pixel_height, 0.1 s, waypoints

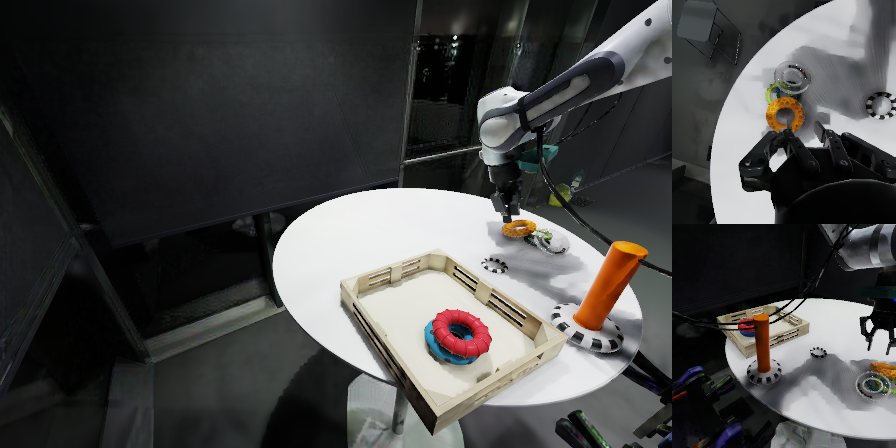R 500 371 700, 30 94 -17, -77 13 -62, 45. Camera 445, -2 48 88, 100 4 0

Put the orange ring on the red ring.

R512221059500500501501
